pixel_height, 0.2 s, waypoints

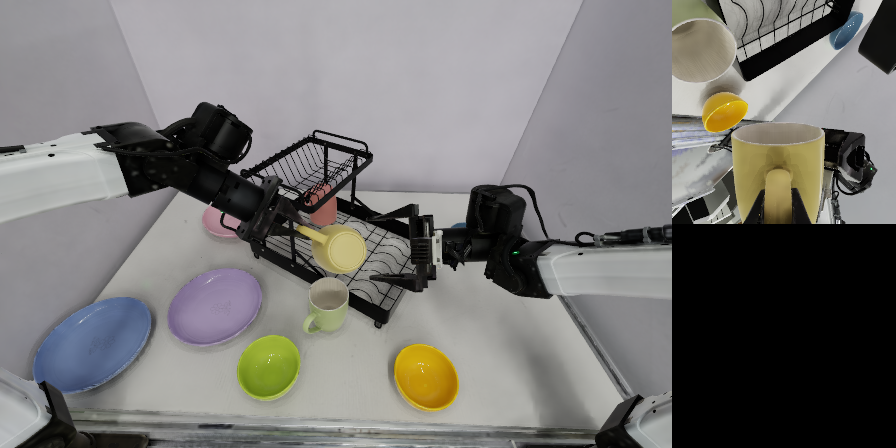R 71 349 342, -99 11 4, 5 75 -66, 95. L -48 322 352, 79 62 6, 43 -61 66, 13. Camera 591, 1 66 76, 100 -1 0

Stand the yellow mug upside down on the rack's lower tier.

R375248242499500500501 L304231269500500500487
